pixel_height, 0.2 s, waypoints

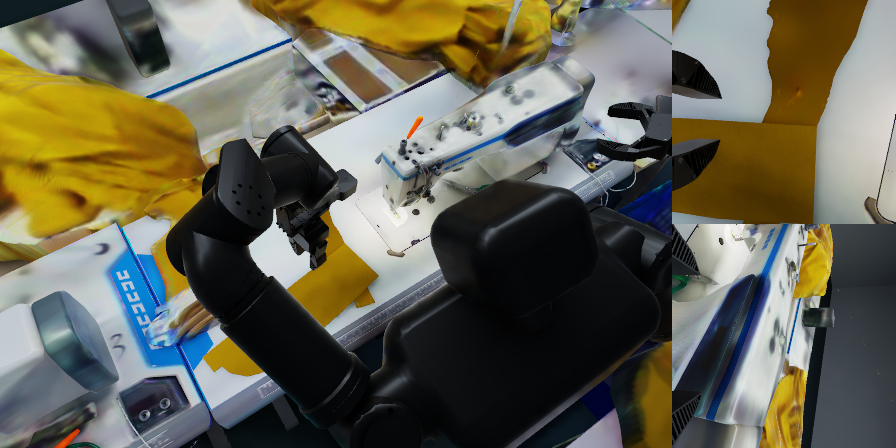R 557 831 770, -84 27 47, 48 -4 88, 94. L -59 987 535, 0 100 0, 69 0 -73, 38. Camera 1053, 0 85 53, 100 0 0

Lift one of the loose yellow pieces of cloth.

L309257062500500499488
